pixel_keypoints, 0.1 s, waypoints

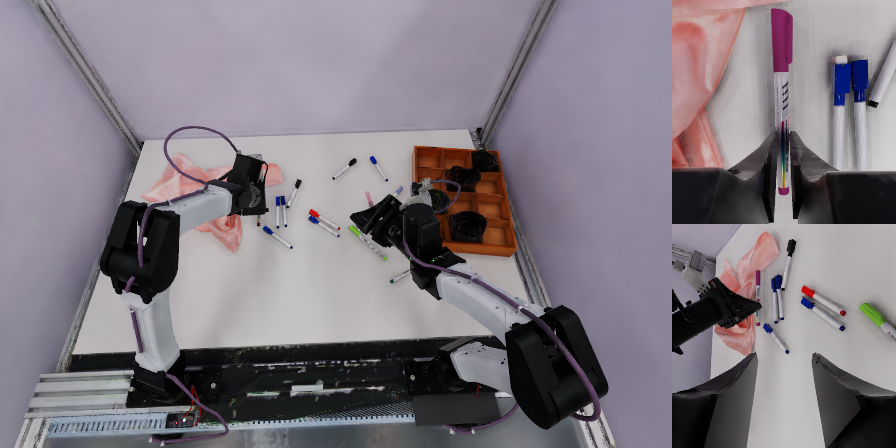R 62 -11 839, -47 -51 72, 62 39 68, 45. L -221 -44 1013, 0 -8 100, 100 -5 0, 9. Camera 864, 0 -54 -84

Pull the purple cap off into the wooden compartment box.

R545530514511474499523490500 L408466436425456440418457442
